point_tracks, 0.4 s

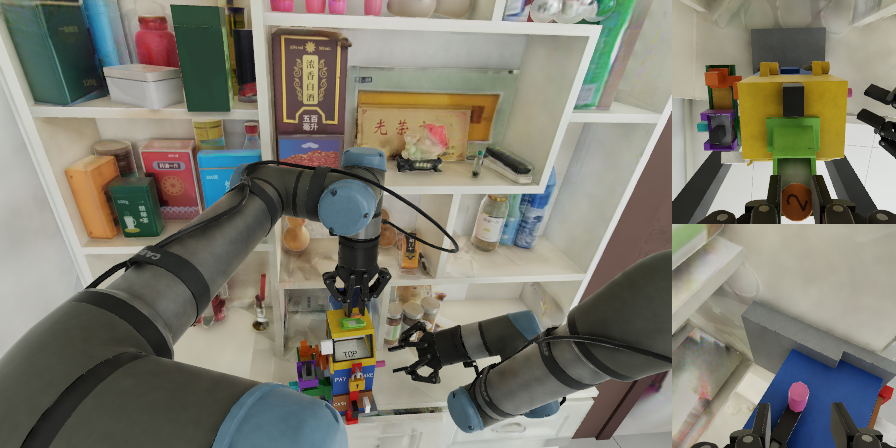R 143 325 863, -81 39 44, 15 86 -49, 44. L 39 173 731, -2 91 42, 98 -6 17, 23. Camera 817, 3 -87 -50
0: (442.9, 347.9, 0.811)
1: (392.7, 346.1, 0.878)
2: (398.8, 373.9, 0.847)
10: (357.9, 257.7, 0.681)
11: (365.3, 308.1, 0.734)
12: (344.8, 310.2, 0.727)

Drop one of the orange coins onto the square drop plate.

0: (442.8, 347.9, 0.811)
1: (392.6, 346.0, 0.879)
2: (398.8, 374.0, 0.847)
10: (357.2, 260.3, 0.683)
11: (359.8, 311.0, 0.734)
12: (350.1, 312.0, 0.731)
